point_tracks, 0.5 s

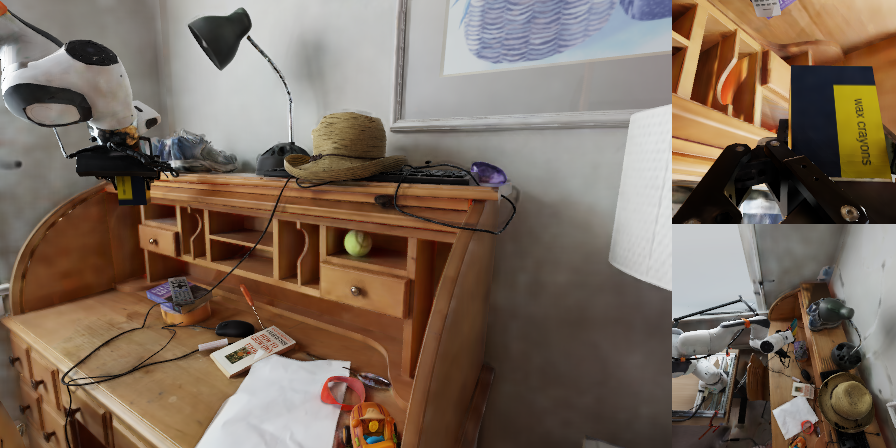R -496 -93 809, -29 55 79, -93 4 -37, 61. Camera 460, 1 -98 -19
0: (122.2, 150.6, 0.714)
1: (152.0, 186.0, 0.824)
2: (113.7, 185.8, 0.794)

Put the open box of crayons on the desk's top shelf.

0: (141.9, 95.6, 0.681)
1: (174.7, 138.8, 0.784)
2: (156.8, 138.4, 0.783)
